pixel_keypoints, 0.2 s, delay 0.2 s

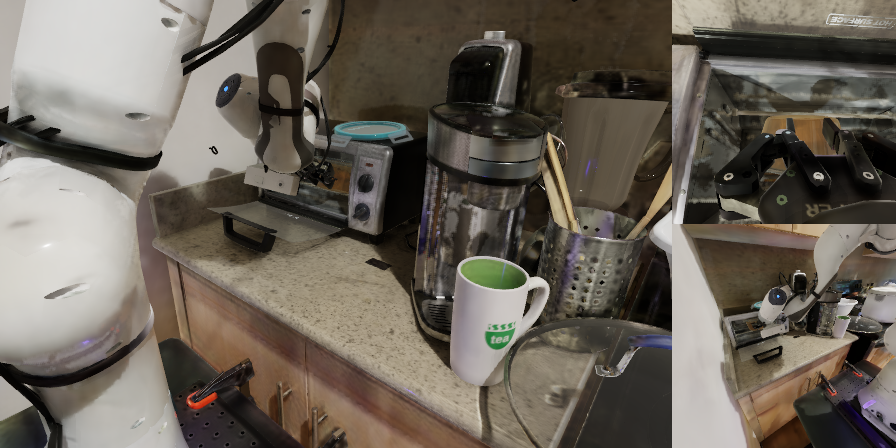R -33 -102 1002, 46 38 80, -79 -23 56, 40. Camera 407, 0 -92 -40

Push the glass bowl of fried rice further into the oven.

R460397499495438502478432498
